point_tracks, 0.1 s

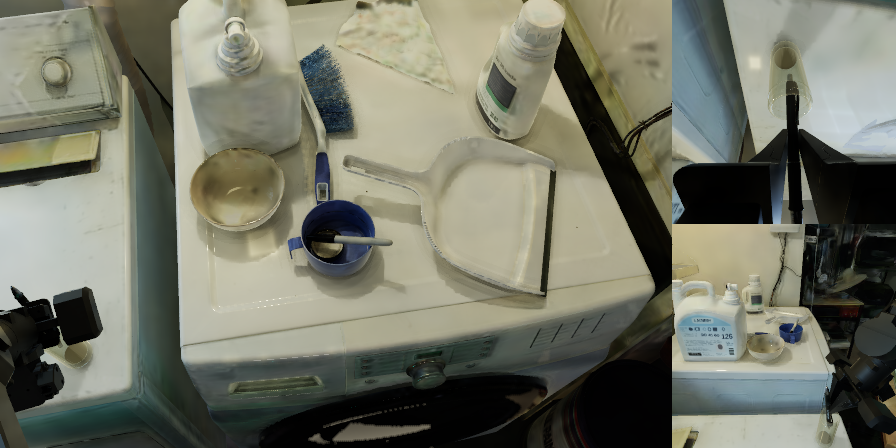R -389 125 770, -16 -2 99, -96 26 -14, 8. Camera 784, 0 -50 -86
0: (-1.6, 340.8, 0.652)
1: (46.9, 317.8, 0.773)
2: (24.8, 323.8, 0.768)

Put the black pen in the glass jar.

0: (2.3, 341.4, 0.660)
1: (59.4, 317.7, 0.782)
2: (18.9, 328.8, 0.775)
